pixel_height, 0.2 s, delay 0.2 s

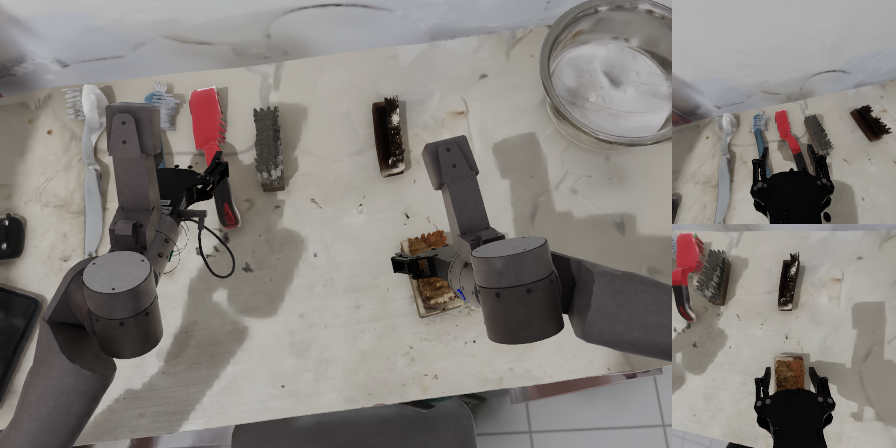R 96 811 221, -19 91 37, 96 11 25, 70. L -205 748 327, 7 58 81, 100 -1 -7, 69. Camera 850, -3 95 31, 100 3 0

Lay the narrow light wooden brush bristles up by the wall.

R428251028500500500497 L187159103500500500501
